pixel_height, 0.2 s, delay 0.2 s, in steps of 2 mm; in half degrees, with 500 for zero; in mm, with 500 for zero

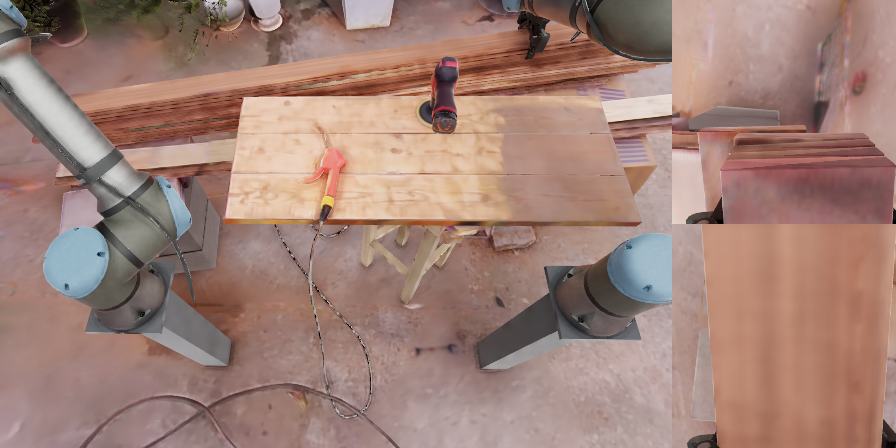R 558 922 1064, 0 100 0, 16 0 -99, 78. L -865 935 825, 0 100 0, -16 0 99, 78. Camera 1595, -2 89 45, 100 2 0

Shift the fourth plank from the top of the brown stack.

R531046334500498500486 L056120330500499500486
